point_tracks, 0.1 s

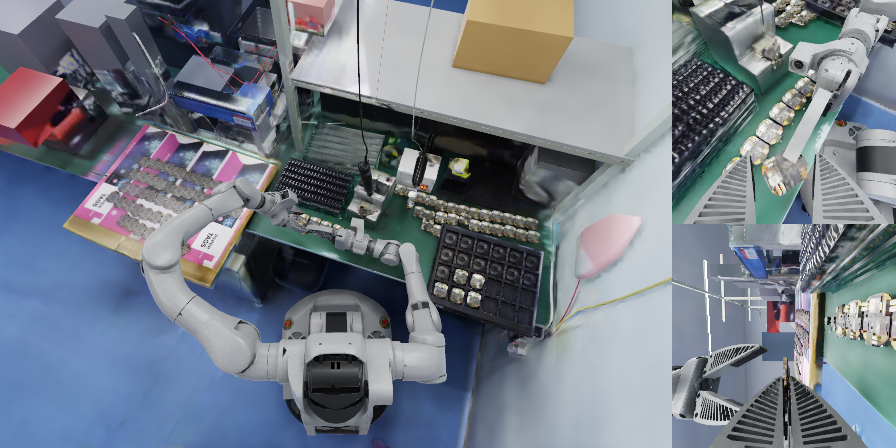R -103 18 1440, -95 -27 14, 1 45 89, 5. L -130 -9 1406, 52 28 81, 24 86 -45, 71. Camera 1406, -1 -46 -89
0: (338.8, 236.9, 1.423)
1: (309.8, 227.2, 1.429)
2: (310.2, 230.0, 1.452)
10: (282.5, 212.3, 1.309)
11: (304.7, 231.8, 1.386)
12: (300.1, 211.9, 1.427)

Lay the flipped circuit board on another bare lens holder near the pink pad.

0: (338.9, 236.9, 1.424)
1: (309.9, 227.5, 1.432)
2: (310.3, 229.7, 1.450)
10: (282.4, 215.0, 1.325)
11: (304.6, 233.9, 1.401)
12: (299.5, 214.0, 1.443)
